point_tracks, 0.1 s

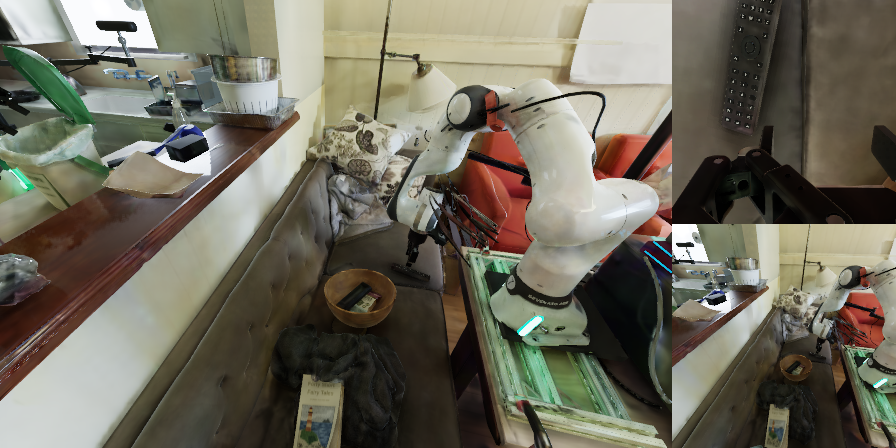R 318 157 1172, -13 82 55, -20 52 -83, 72. Camera 980, 1 -79 -62
0: (416.4, 238.0, 1.106)
1: (408.1, 253.3, 1.210)
2: (408.7, 266.6, 1.134)

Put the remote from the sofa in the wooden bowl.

0: (417.2, 240.9, 1.134)
1: (411.9, 254.6, 1.242)
2: (409.4, 268.0, 1.171)
